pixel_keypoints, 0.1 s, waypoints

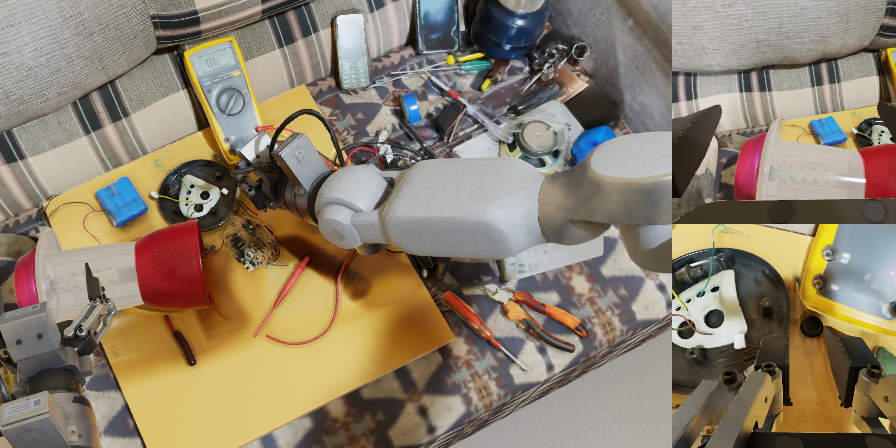R -139 -78 1180, -55 -19 81, 68 -67 30, 24. L -331 60 886, -30 -71 63, 95 -28 14, 98. Camera 1076, 0 -39 -92

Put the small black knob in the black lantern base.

R446439511399433511418408510
